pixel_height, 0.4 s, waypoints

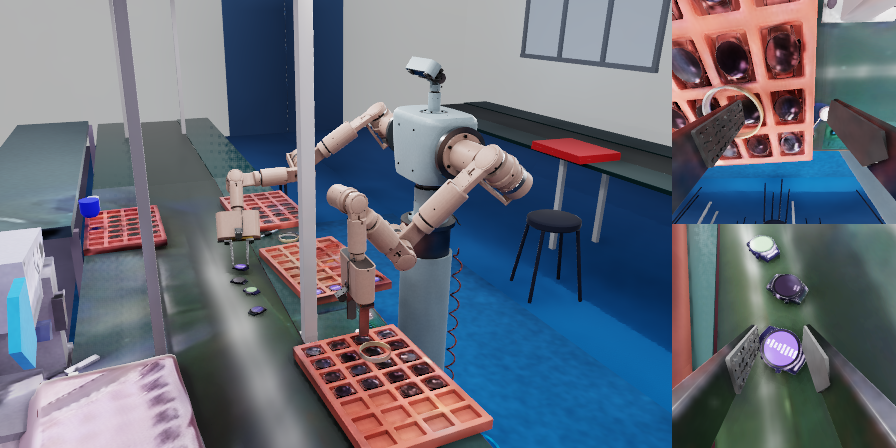R -330 824 1869, 11 77 -63, -99 0 -17, 41. L 57 770 1363, 2 100 -1, -31 1 95, 82. Camera 851, 0 34 94, 100 0 0

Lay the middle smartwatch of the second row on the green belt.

R240264022500500499487 L358322081
